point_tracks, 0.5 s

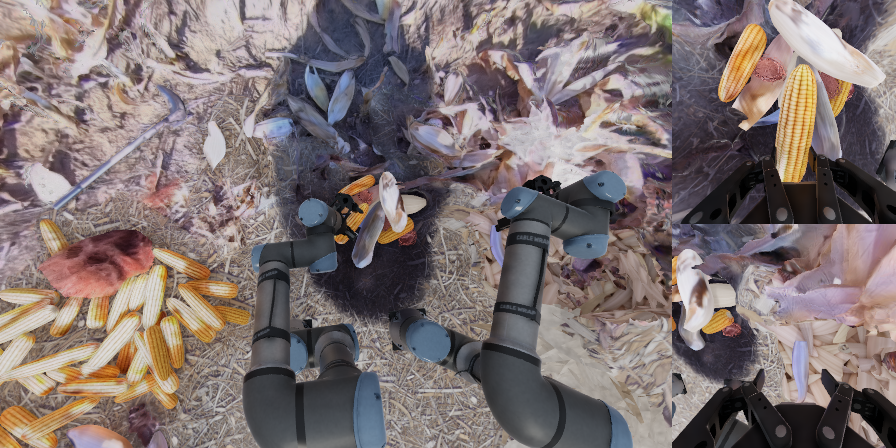R 545 13 957, -17 31 94, 98 -5 19, 87. L 37 21 1086, 32 17 93, 75 56 -36, 48. Camera 1144, 4 -17 -98
0: (538.9, 215.1, 0.844)
1: (493.8, 228.9, 0.947)
2: (523.4, 227.2, 0.967)
10: (335.5, 224.1, 0.974)
11: (353.7, 235.2, 1.074)
12: (339.2, 224.4, 1.098)

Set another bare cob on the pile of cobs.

0: (538.9, 215.1, 0.845)
1: (493.7, 228.9, 0.946)
2: (523.4, 227.2, 0.967)
10: (336.1, 221.9, 0.936)
11: (350.4, 230.3, 1.042)
12: (344.1, 225.6, 1.052)
